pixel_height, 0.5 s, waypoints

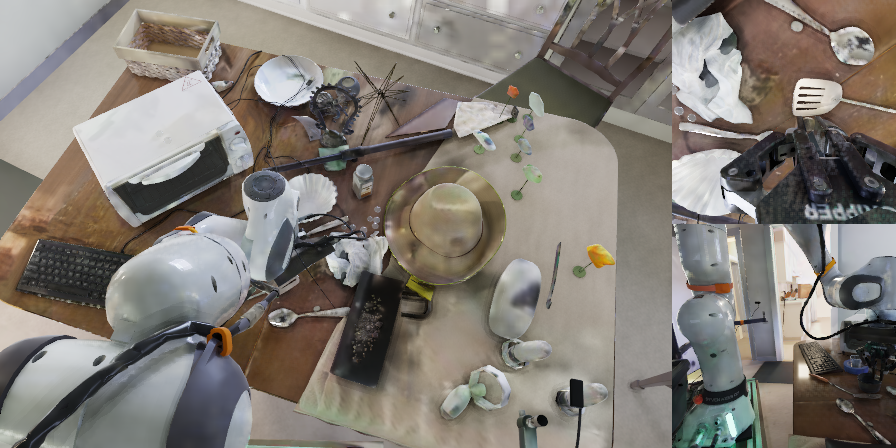R -121 942 386, -1 100 2, -83 0 -56, 18. Camera 1038, 0 89 46, 100 0 0

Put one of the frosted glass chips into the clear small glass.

R213233110498501498482
